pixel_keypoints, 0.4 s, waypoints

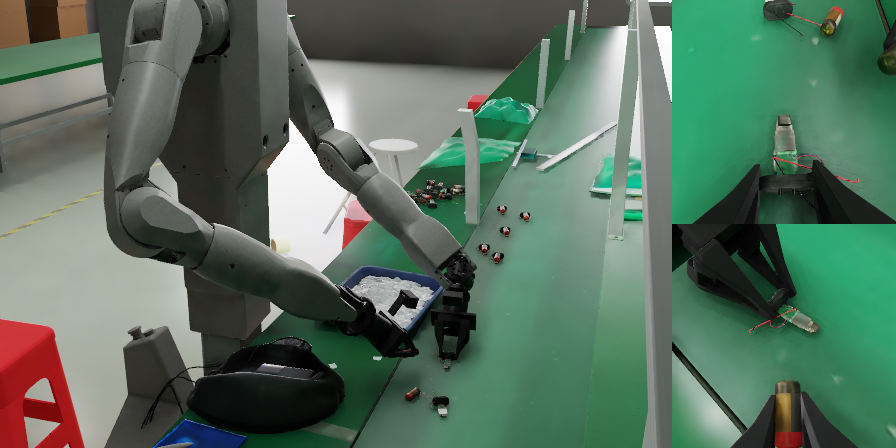R 158 271 1654, 69 50 52, 40 33 -85, 15. L 251 287 1716, -21 78 -59, -97 -9 23, 32. Base. Camera 876, 0 -94 -34

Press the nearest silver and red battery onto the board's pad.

R557660469578685483586689494 L618624500607691498616693502 B500500500
